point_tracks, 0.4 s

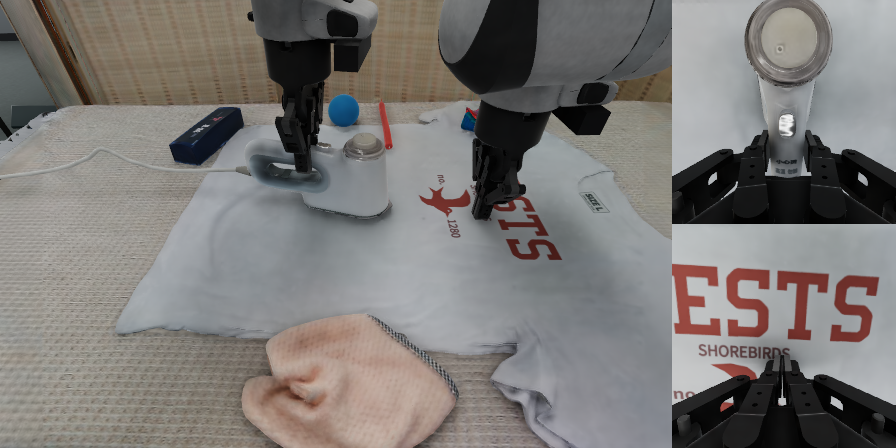R 207 -25 500, 2 75 66, 1 66 -75, 1. L -41 -98 497, 2 74 67, -22 66 -72, 29. Camera 346, -3 -74 -67
0: (508.5, 126.5, 0.421)
1: (480.7, 201.3, 0.508)
2: (485.4, 210.7, 0.493)
10: (299.1, 64.3, 0.416)
11: (301.7, 163.2, 0.479)
12: (311.4, 145.2, 0.514)

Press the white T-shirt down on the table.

0: (505.9, 128.2, 0.429)
1: (479.3, 202.0, 0.515)
2: (483.7, 210.7, 0.500)
10: (300.8, 71.3, 0.422)
11: (306.7, 162.3, 0.496)
12: (310.6, 154.8, 0.510)
